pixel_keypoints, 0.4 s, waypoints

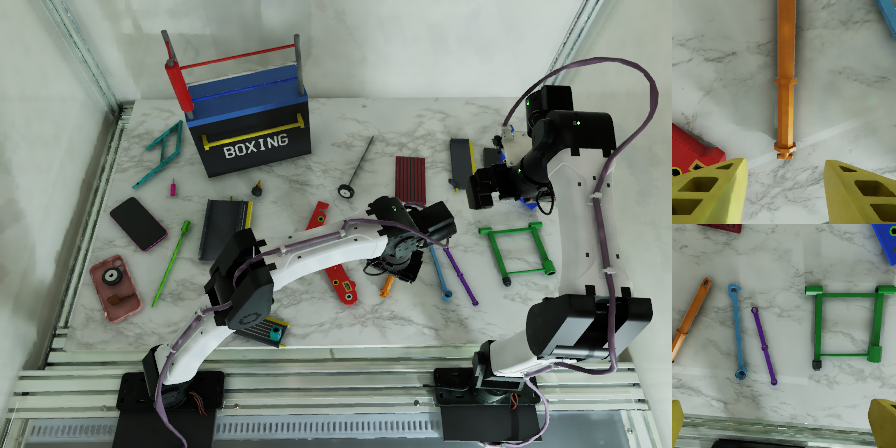R 304 -46 821, -3 29 96, 99 -11 7, 93. L 117 86 930, 9 30 95, 91 36 -20, 38. Camera 946, 1 -50 -87

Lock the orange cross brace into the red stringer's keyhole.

R698423500 L557551560567577554544564552
